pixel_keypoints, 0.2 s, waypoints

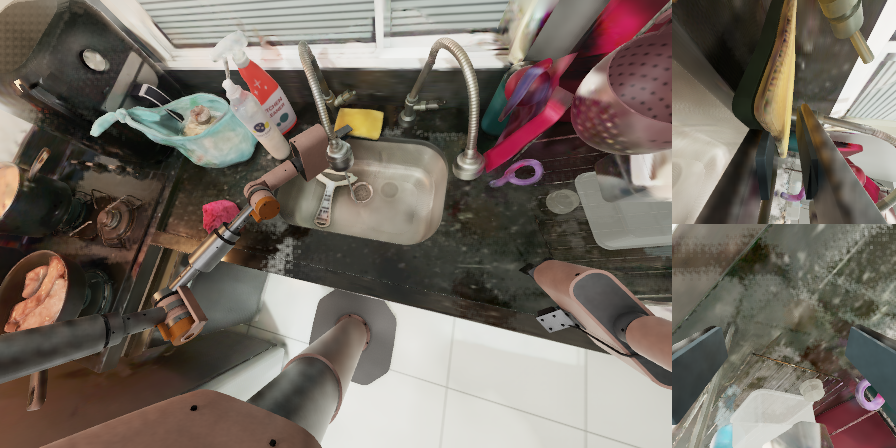R 370 113 414, 26 -2 97, -64 -75 16, 78. L 29 -248 642, 78 -58 21, -5 -39 -92, 13. Camera 752, -20 -25 -95

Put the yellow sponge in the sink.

R768637499 L471398481507359491508367473
